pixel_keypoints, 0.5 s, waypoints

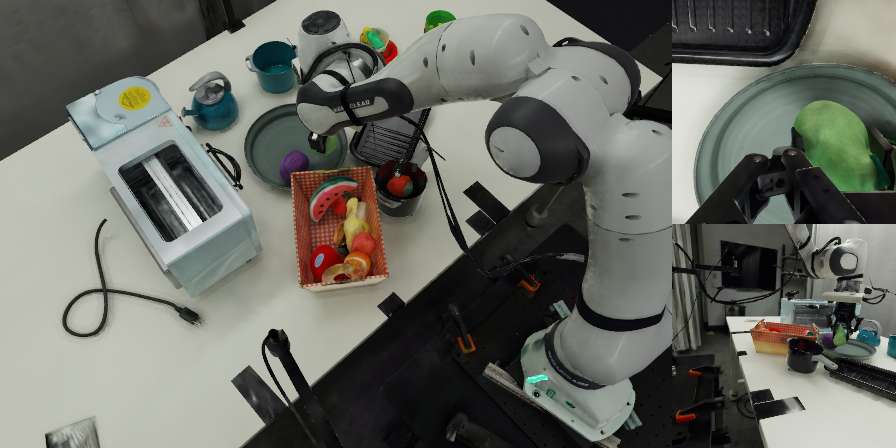R -26 -192 1189, 0 45 89, -31 85 -43, 48. Camera 1059, -1 -45 -89

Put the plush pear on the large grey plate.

R487338526490378517485392532
